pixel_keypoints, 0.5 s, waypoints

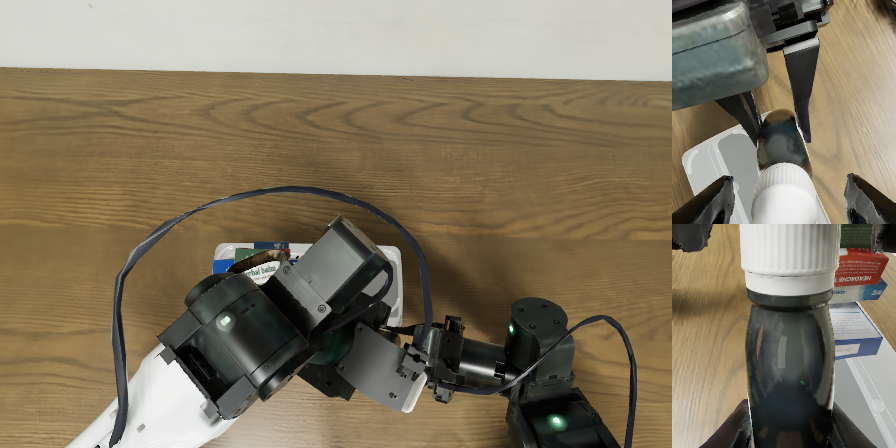R 68 157 580, -92 -13 38, 22 -96 20, 31. L 36 139 508, 48 32 82, -44 89 -10, 49. Camera 765, 0 -34 -94

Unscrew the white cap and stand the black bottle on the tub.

R645710497549700498555650496 L497673482509709518549637503
